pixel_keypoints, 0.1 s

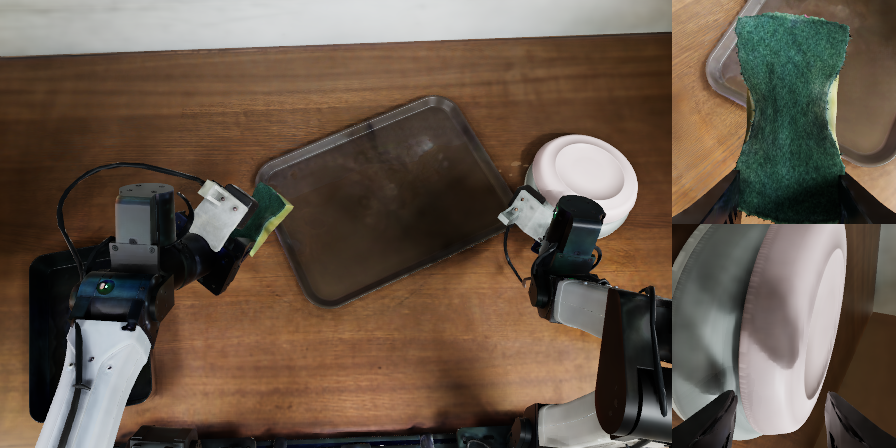R 392 -20 913, 48 -46 75, 26 -74 -62, 43. L -137 19 770, 41 -23 88, 80 56 -23, 43. Camera 916, -1 -35 -94

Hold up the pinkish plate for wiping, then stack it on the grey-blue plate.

R720544466719511475744463470 L346557500415534502389506498
